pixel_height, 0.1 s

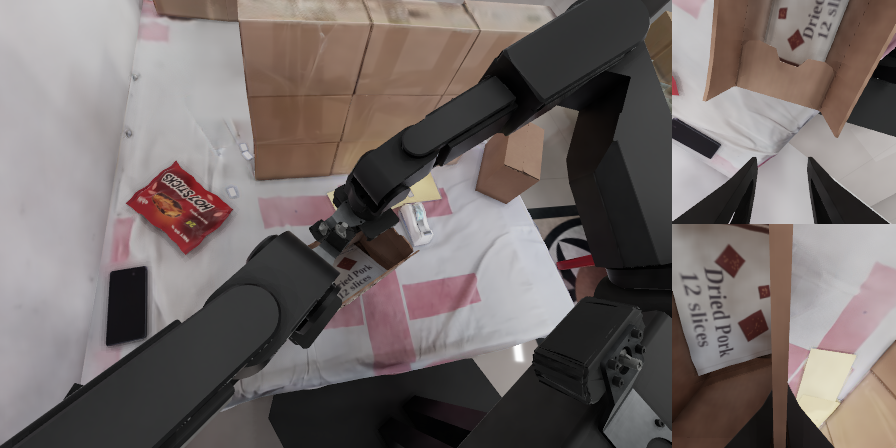R 119 496 233, 0 100 0, -57 -1 82, 2. L 5 418 71, 0 100 4, 79 2 -61, 38. Base. Camera 711, 15 89 43, 99 -17 0

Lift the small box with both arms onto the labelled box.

R369224217501510501498 L281301283500495498502 B500500500
